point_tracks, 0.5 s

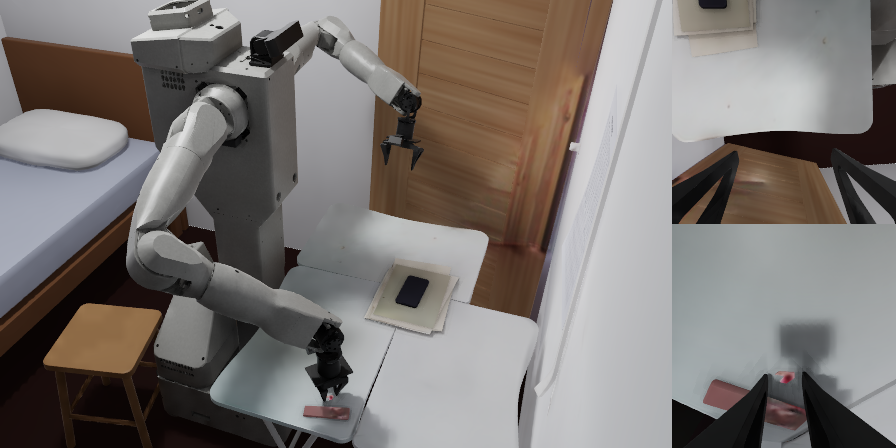R -16 434 1643, 1 82 57, 90 -25 35, 33. L 215 -203 2185, -14 95 27, -91 -23 33, 89. Camera 1301, 0 -83 -56
0: (328.8, 360.8, 1.575)
1: (320.1, 397.5, 1.634)
2: (339.0, 390.2, 1.652)
10: (405.5, 129.2, 2.152)
11: (384.2, 161.0, 2.203)
12: (414.8, 167.5, 2.167)

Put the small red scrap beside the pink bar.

0: (328.0, 342.5, 1.541)
1: (319.1, 380.7, 1.600)
2: (338.8, 373.4, 1.619)
10: (405.5, 129.2, 2.152)
11: (384.2, 161.0, 2.203)
12: (414.9, 167.6, 2.167)
